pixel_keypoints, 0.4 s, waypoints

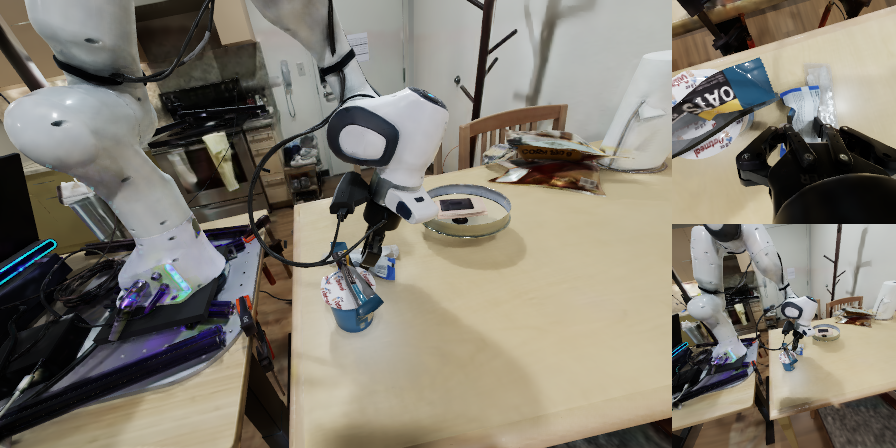R 64 83 575, -21 78 59, 17 -56 81, 41. Camera 417, -17 -83 -54

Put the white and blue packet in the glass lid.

R591392425567480440567467417
